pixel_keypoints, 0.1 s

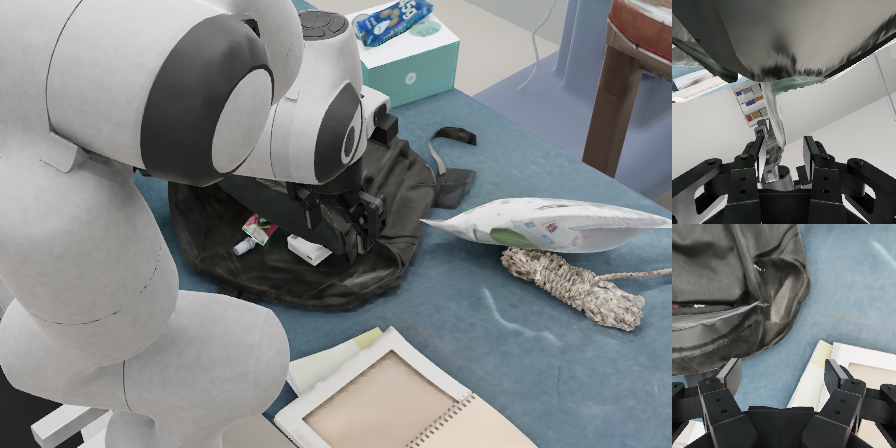R 4 9 1223, 8 65 76, 82 39 -42, 68. L -181 -99 1369, 87 38 -30, 47 -82 34, 32. Camera 999, 0 -74 -68

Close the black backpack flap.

R496413500476491499530530501 L298363494372385487358430496
